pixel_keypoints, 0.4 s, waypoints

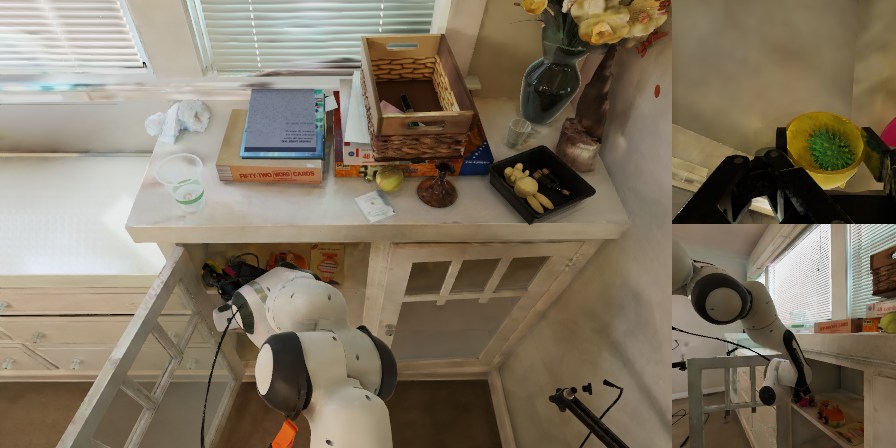R -346 131 1224, -63 -44 64, 55 32 77, 57. Camera 1143, 0 -61 -79

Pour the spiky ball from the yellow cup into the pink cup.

R399602508375566522384571496
